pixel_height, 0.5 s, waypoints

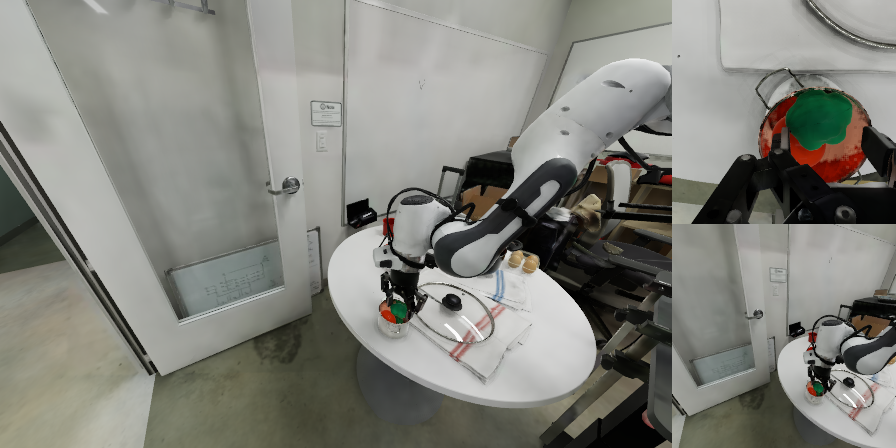R 185 504 444, 1 100 -2, 65 -3 -76, 58. Camera 577, 0 45 89, 100 -1 0

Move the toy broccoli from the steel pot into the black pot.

R395313054503499502455
